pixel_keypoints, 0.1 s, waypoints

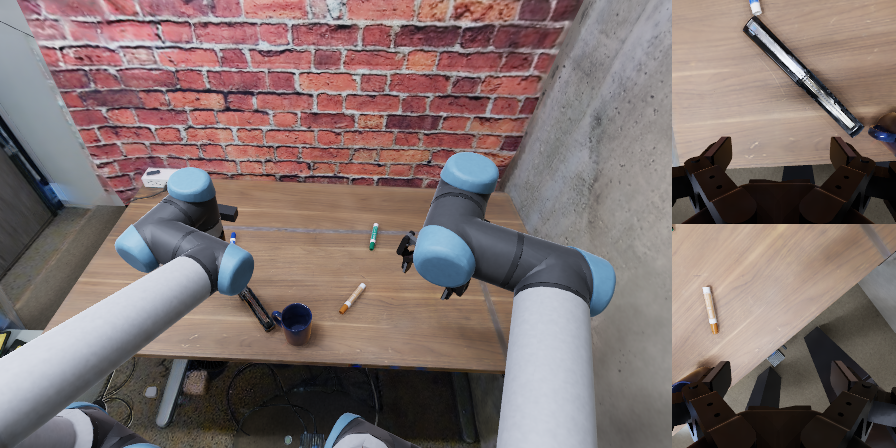R 183 118 709, -3 67 75, 73 52 -43, 85. L -292 111 843, -11 64 76, 98 17 0, 85. Camera 904, 3 -70 -72

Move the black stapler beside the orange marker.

R604532500 L391536597416568606375576575
